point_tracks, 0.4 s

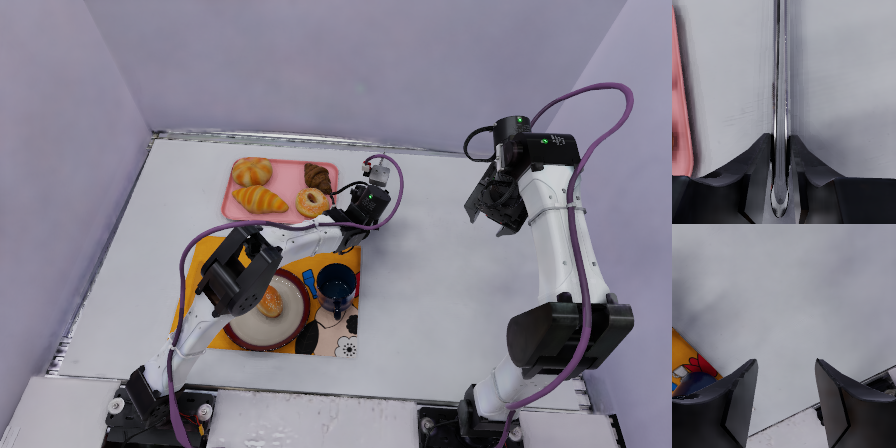R 299 -3 774, 22 27 94, 80 50 -33, 46. L 81 -34 1030, 22 -39 90, 96 24 -13, 15. Camera 879, 3 -56 -83
0: (499.1, 202.9, 0.661)
1: (473.1, 214.1, 0.785)
2: (504.5, 231.0, 0.763)
10: (359.5, 229.7, 0.923)
11: (373.5, 212.7, 1.028)
12: (360.6, 209.5, 1.032)

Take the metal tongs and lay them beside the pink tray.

0: (499.2, 203.0, 0.661)
1: (473.1, 214.0, 0.785)
2: (504.5, 231.0, 0.763)
10: (358.1, 234.7, 0.946)
11: (377.4, 218.8, 1.049)
12: (353.3, 213.0, 1.057)
